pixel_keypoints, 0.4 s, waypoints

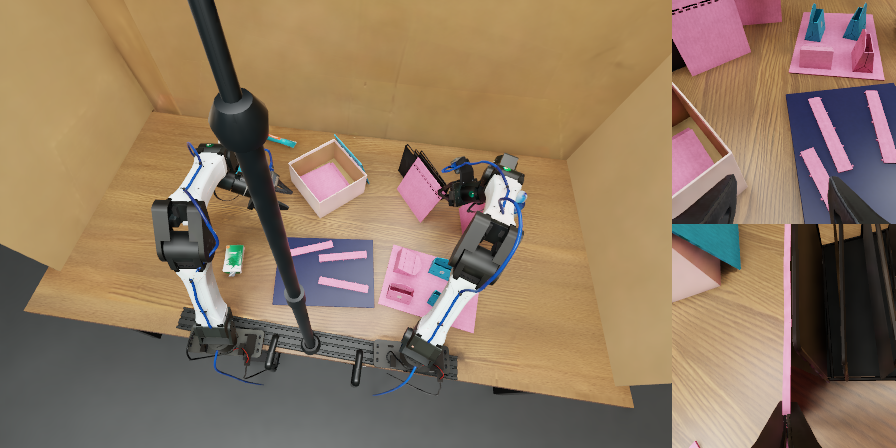R 319 -95 1030, -53 -6 85, 84 -21 50, 2. L -135 -67 938, 88 30 36, -14 90 -42, 45. Camera 1003, 1 -46 -89

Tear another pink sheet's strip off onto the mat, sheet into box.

R633437448594440454597438449 L409441500449481498453447502
